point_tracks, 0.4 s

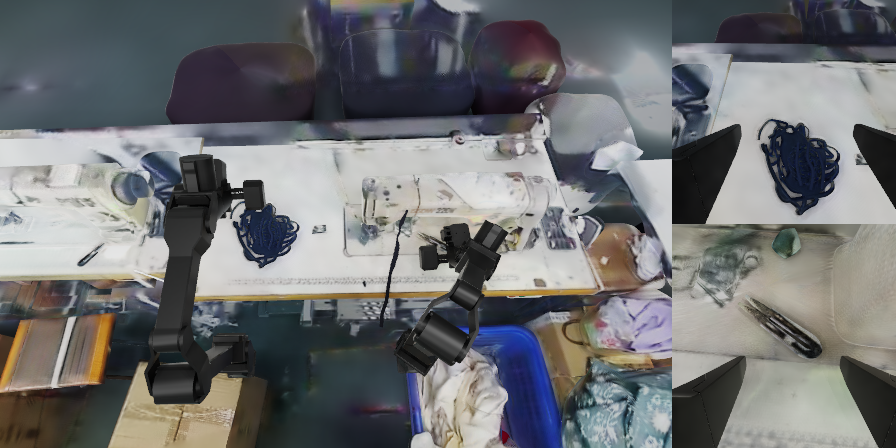R 306 73 999, -5 -12 99, 99 -10 4, 73. L -247 -81 831, -2 -34 94, 100 -5 0, 86. Camera 973, -2 -47 -88
0: (463.5, 259.4, 0.880)
1: (429.6, 251.9, 0.997)
2: (462.6, 248.4, 1.000)
10: (213.3, 203.8, 0.718)
11: (252.0, 187.7, 0.831)
12: (206.2, 189.9, 0.831)

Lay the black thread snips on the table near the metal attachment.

0: (462.3, 258.3, 0.886)
1: (428.7, 251.1, 1.004)
2: (461.7, 247.6, 1.007)
10: (213.3, 203.8, 0.718)
11: (251.9, 187.7, 0.831)
12: (206.1, 189.8, 0.831)
